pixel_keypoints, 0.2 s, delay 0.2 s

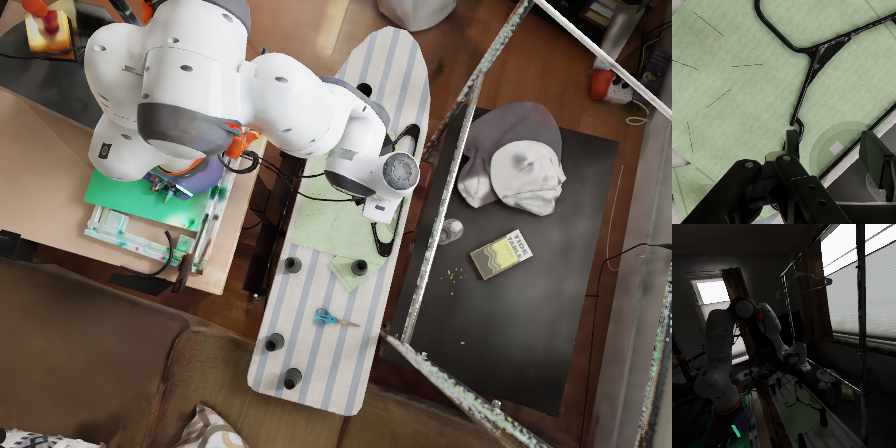R 100 -84 1148, -5 3 100, 88 -46 6, 44. Camera 1425, 0 -16 -99

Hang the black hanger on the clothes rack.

R543462555527468550546459549
